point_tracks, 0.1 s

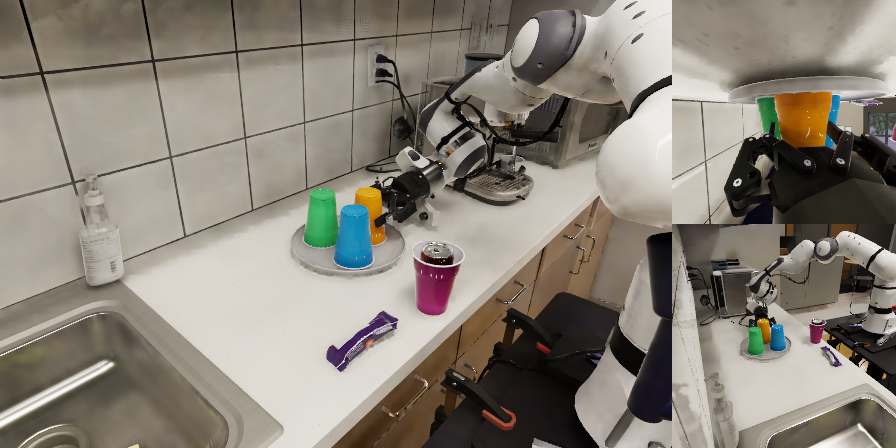R 63 -16 1047, -80 50 -33, 54 38 -75, 86. Camera 654, 0 -89 -46
0: (402.4, 192.5, 1.086)
1: (350.4, 208.8, 1.087)
2: (377.3, 225.9, 1.007)

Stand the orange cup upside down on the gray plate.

0: (405.9, 189.5, 1.088)
1: (354.0, 205.8, 1.089)
2: (381.2, 222.3, 1.008)
